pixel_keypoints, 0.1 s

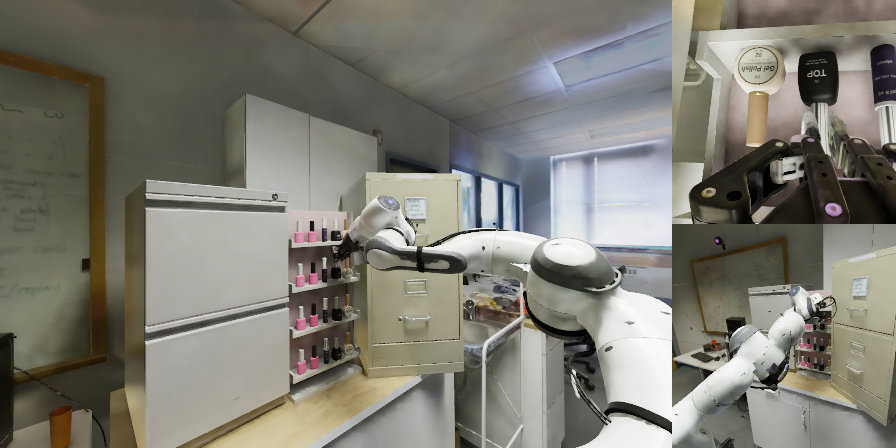R 2 142 1015, -42 57 70, -85 1 -52, 15. Camera 573, -1 -100 1

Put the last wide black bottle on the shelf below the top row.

R515532500502556496499558503
